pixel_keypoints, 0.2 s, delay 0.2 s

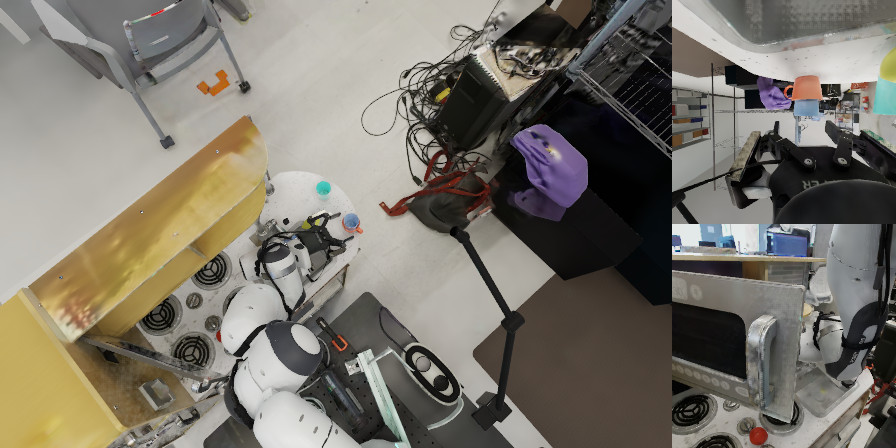R 31 6 1375, 84 -36 40, -48 -84 25, 81. Camera 1478, 0 -27 -96

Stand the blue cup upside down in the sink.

R483520521524519521506476521
